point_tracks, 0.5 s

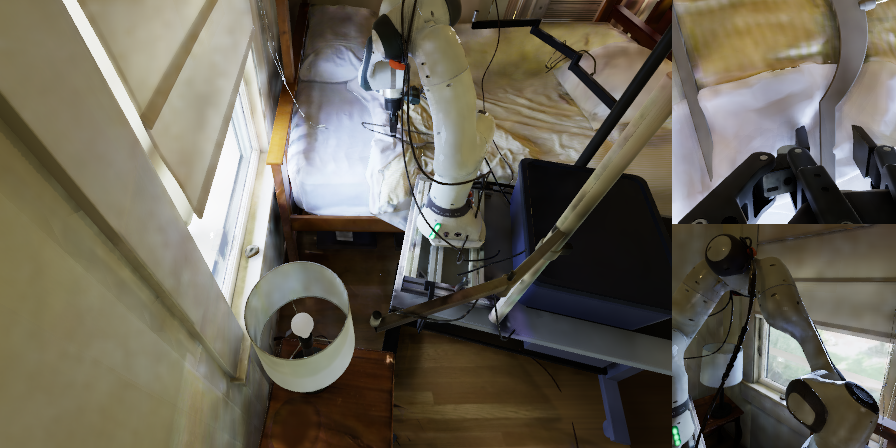R 243 -374 1461, 9 78 62, -16 62 -77, 36. Camera 991, 0 -62 -78
0: (393.9, 107.2, 1.387)
1: (393.9, 132.6, 1.482)
2: (393.4, 138.2, 1.440)

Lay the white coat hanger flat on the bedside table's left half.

0: (394.2, 108.5, 1.392)
1: (393.5, 135.5, 1.474)
2: (393.4, 137.5, 1.458)
